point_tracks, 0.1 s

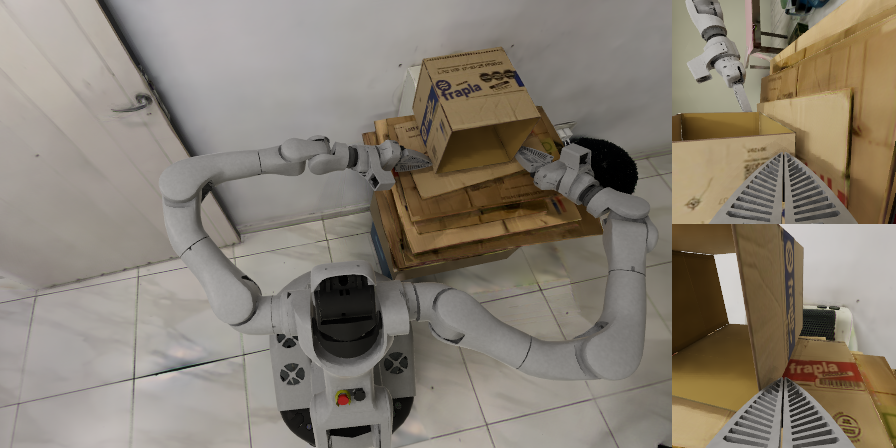R 533 -220 1052, -39 -60 70, 91 -38 19, 0. L 267 -181 1042, 92 -2 38, -32 50 80, 0. Camera 1735, -1 -46 -89
0: (549.7, 169.4, 0.968)
1: (514.0, 150.6, 1.050)
2: (519.5, 148.4, 1.054)
10: (392.1, 160.2, 0.996)
11: (425.8, 164.3, 1.050)
12: (429.4, 159.9, 1.034)

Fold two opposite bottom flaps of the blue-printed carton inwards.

0: (544.4, 171.8, 0.965)
1: (509.9, 152.0, 1.047)
2: (515.5, 149.8, 1.051)
10: (396.6, 161.1, 0.999)
11: (429.9, 164.6, 1.053)
12: (433.7, 160.1, 1.036)
